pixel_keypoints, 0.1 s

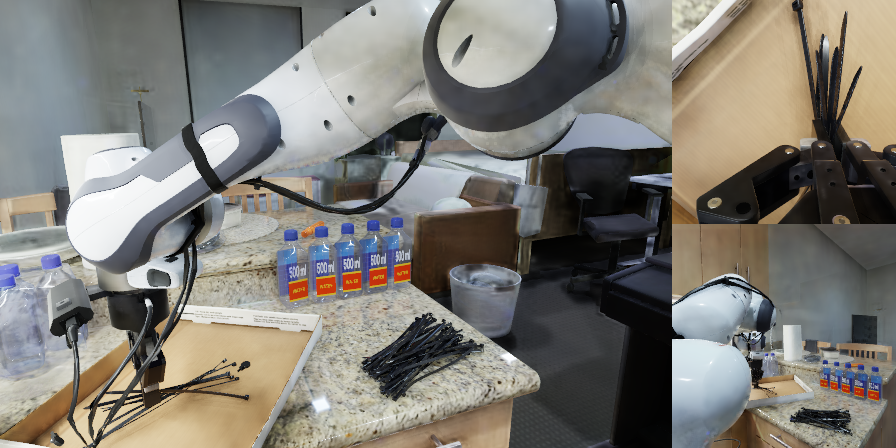R -266 245 597, 3 98 19, -58 -14 80, 8. Camera 422, -2 -97 -24

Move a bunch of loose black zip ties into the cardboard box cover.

R302652508316768523313758513
